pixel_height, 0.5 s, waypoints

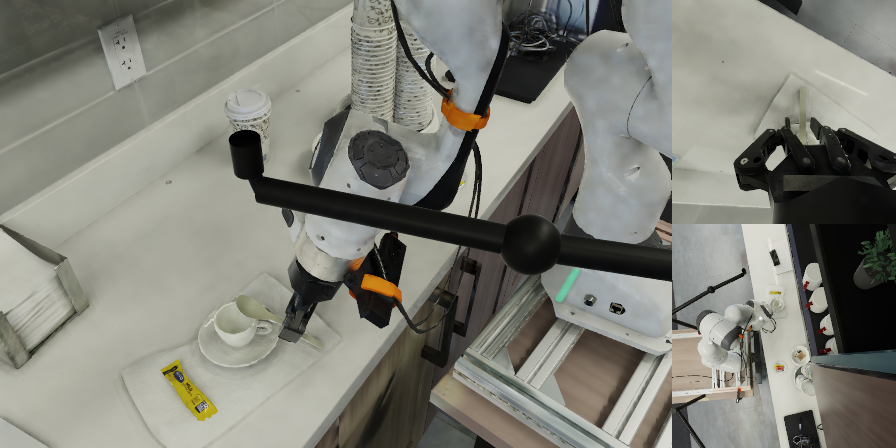R -76 686 536, -33 94 10, -24 3 -97, 42. Camera 729, -1 68 74, 100 2 0

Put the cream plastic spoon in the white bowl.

R293328039497499500500
